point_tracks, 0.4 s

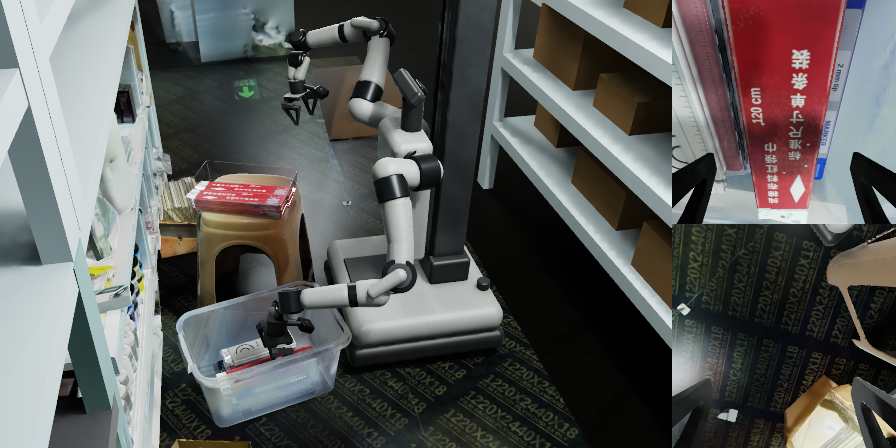R -110 -363 2291, 15 87 48, -51 48 -71, 89. L -179 367 1897, -16 84 51, 41 53 -74, 84. Base. Camera 1542, 0 -83 -56
0: (297.4, 83.0, 2.234)
1: (312.4, 111.3, 2.330)
2: (294.7, 123.2, 2.252)
10: (277.4, 321.9, 1.835)
11: (278.8, 367.4, 1.858)
12: (266.1, 342.4, 1.935)
base: (0.000, 0.000, 0.000)

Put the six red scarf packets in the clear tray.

0: (297.5, 84.1, 2.235)
1: (312.5, 112.4, 2.331)
2: (294.9, 124.2, 2.254)
10: (277.5, 323.1, 1.836)
11: (278.9, 368.6, 1.859)
12: (266.3, 343.6, 1.936)
